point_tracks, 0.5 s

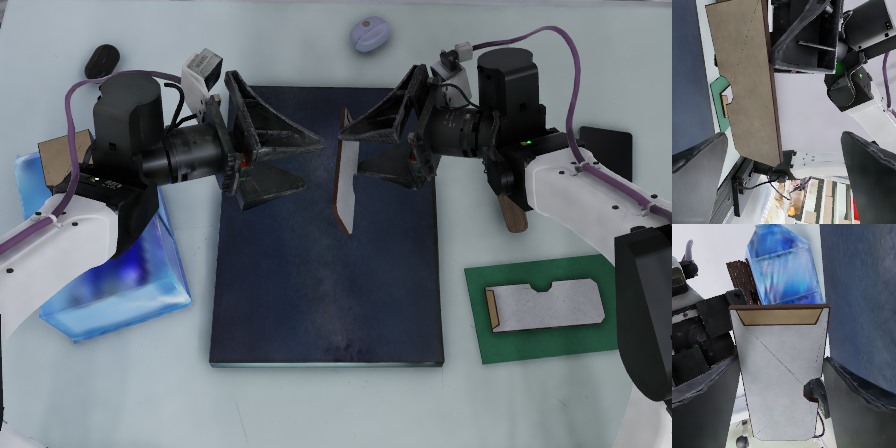R 28 -93 832, -89 -14 44, 31 54 78, 62. L -39 -72 769, 90 -23 37, 25 -42 -87, 84. Camera 880, 0 -39 -92
0: (454.6, 156.6, 0.779)
1: (349.1, 125.2, 0.800)
2: (368.3, 167.6, 0.864)
10: (196.4, 182.4, 0.725)
11: (311.3, 134.8, 0.723)
12: (292.1, 181.6, 0.815)

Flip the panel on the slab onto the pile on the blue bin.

0: (459.0, 148.1, 0.747)
1: (352.5, 104.2, 0.733)
2: (353.2, 139.5, 0.797)
10: (198.9, 193.6, 0.723)
11: (306.8, 135.5, 0.695)
12: (307.5, 183.6, 0.790)
